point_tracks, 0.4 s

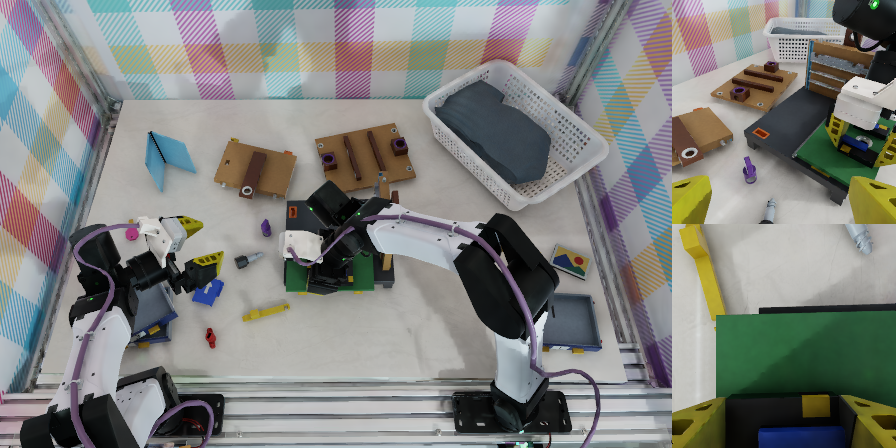R -46 93 987, -47 45 76, -1 -86 50, 52. L -224 31 885, 78 -41 47, 60 68 -41, 69. Camera 967, -1 -50 -87
0: (342.3, 246.2, 0.896)
1: (312.2, 288.8, 0.969)
2: (312.7, 255.1, 1.005)
10: (141.4, 272.8, 0.829)
11: (220.7, 259.7, 0.867)
12: (195.0, 224.1, 0.903)

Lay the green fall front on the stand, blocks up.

0: (351.7, 247.7, 0.900)
1: (321.5, 280.9, 0.983)
2: (321.6, 266.2, 0.999)
10: (141.4, 272.8, 0.829)
11: (220.7, 259.8, 0.867)
12: (195.0, 224.1, 0.903)
